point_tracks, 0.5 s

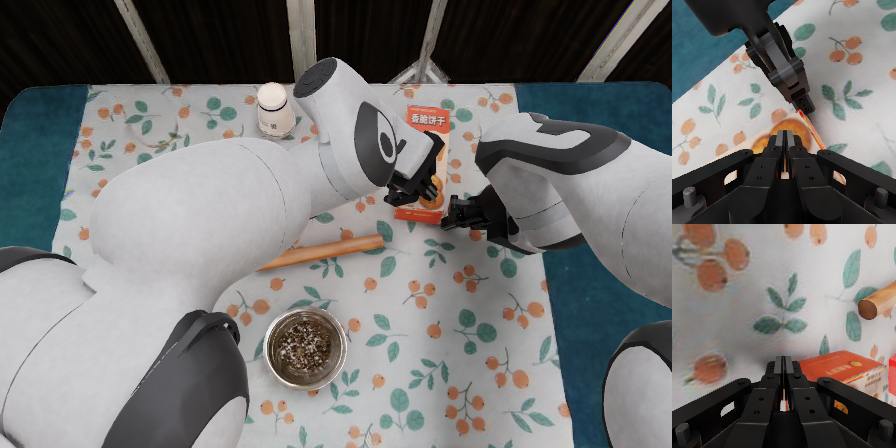R 208 -2 877, -50 25 83, -86 -28 -43, 1. L 161 -58 844, 57 39 72, -55 84 -1, 1. Camera 844, 1 -36 -93
0: (502.6, 204.0, 0.777)
1: (455.0, 224.4, 0.881)
2: (446.1, 221.1, 0.872)
10: (394.5, 157.5, 0.757)
11: (424.6, 196.1, 0.844)
12: (431.2, 185.9, 0.844)

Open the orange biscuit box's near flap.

0: (496.8, 212.1, 0.752)
1: (446.8, 237.7, 0.850)
2: (438.4, 235.9, 0.839)
10: (398.2, 165.2, 0.785)
11: (426.5, 200.5, 0.873)
12: (432.5, 191.3, 0.873)
